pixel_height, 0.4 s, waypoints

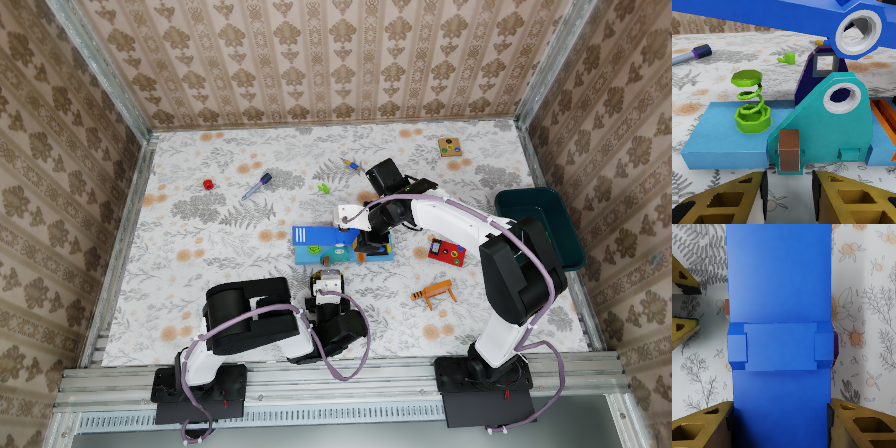R 25 836 443, -54 84 8, -6 -13 99, 43. L -44 898 371, -5 18 98, 100 1 5, 24. Camera 939, -2 87 49, 100 2 0

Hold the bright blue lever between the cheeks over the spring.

R356231111501506498485 L327275041500500500499
